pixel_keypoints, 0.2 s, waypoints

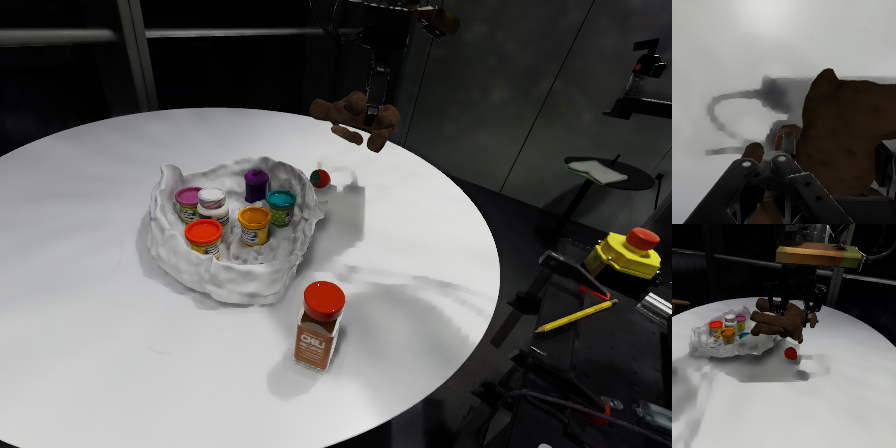R 65 -199 603, -10 80 59, -9 58 -81, 49. Camera 366, 14 -80 -58

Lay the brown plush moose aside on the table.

R568237527551339498552346552
